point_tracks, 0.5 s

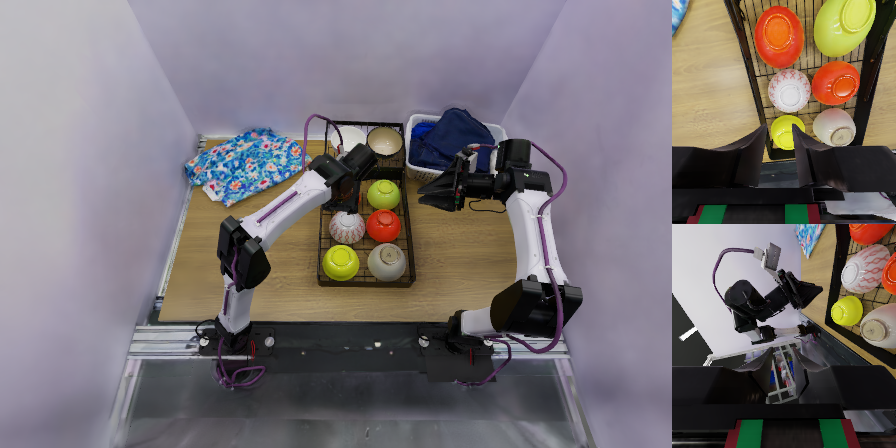R 205 -71 754, -92 -13 37, 24 56 79, 30. L 14 -45 913, 5 5 100, 99 13 -5, 40. Camera 949, 1 -49 -87
0: (480.2, 198.4, 0.711)
1: (423.9, 186.2, 0.735)
2: (424.4, 199.9, 0.774)
10: (339.4, 203.3, 0.794)
11: (351.6, 209.3, 0.912)
12: (330.5, 206.7, 0.915)

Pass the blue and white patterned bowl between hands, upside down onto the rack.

done
